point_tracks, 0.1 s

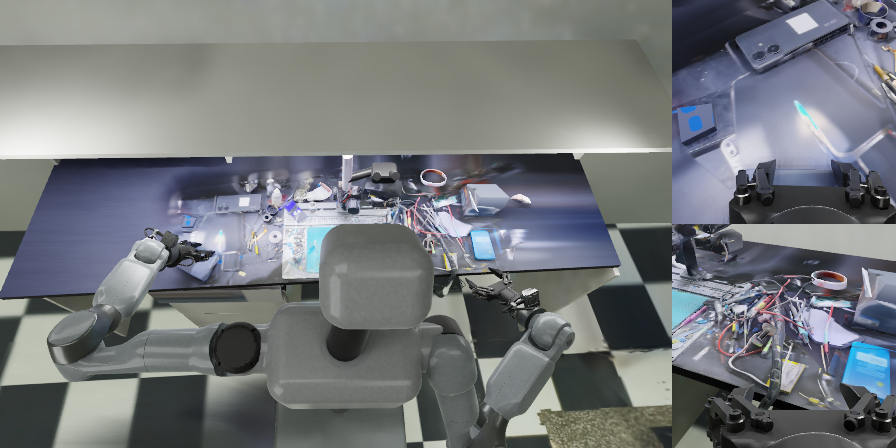R 465 164 1263, -32 -37 87, 91 -36 18, 89. L -471 89 1407, 27 -5 96, 88 42 -22, 62. Camera 1283, 0 -48 -87
0: (503.6, 293.6, 1.159)
1: (463.7, 280.6, 1.254)
2: (492.1, 267.7, 1.273)
10: (185.5, 252.3, 1.292)
11: (215.8, 253.4, 1.398)
12: (197.7, 243.5, 1.416)

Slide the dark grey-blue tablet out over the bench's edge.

10: (182.2, 258.3, 1.282)
11: (212.9, 259.0, 1.388)
12: (195.1, 249.2, 1.407)
